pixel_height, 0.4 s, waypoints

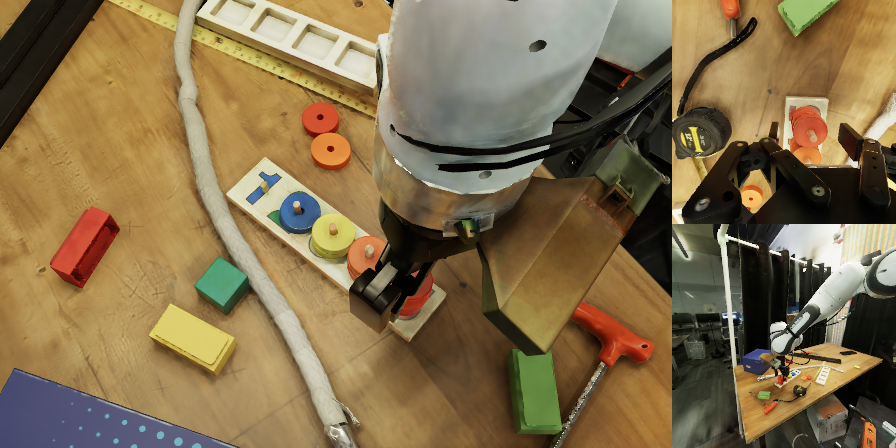R 61 491 201, 0 100 0, -63 0 -78, 63. Camera 546, 0 89 45, 100 0 0

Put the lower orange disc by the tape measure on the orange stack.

R395217090499522500502
